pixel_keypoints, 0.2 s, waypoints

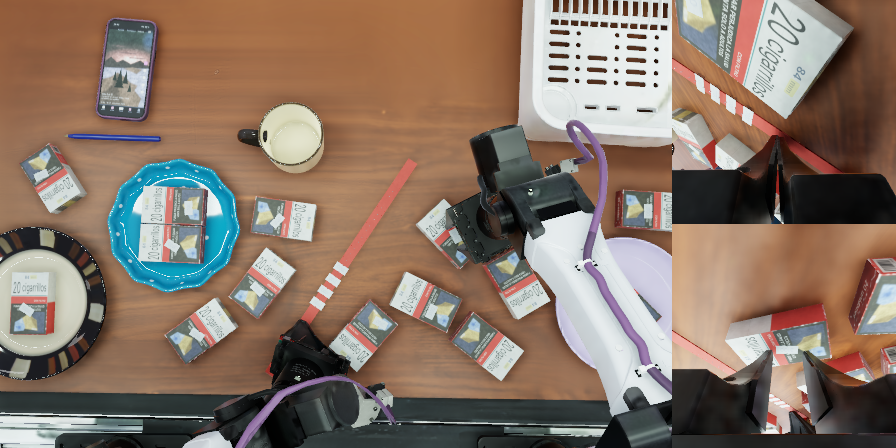R 181 14 800, 4 6 100, 46 88 -7, 30. L -47 157 820, 31 -37 88, -23 86 45, 0. Camera 844, -2 -8 -100

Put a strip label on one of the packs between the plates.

R645508489617492490632533491 L435731501466666502469651502
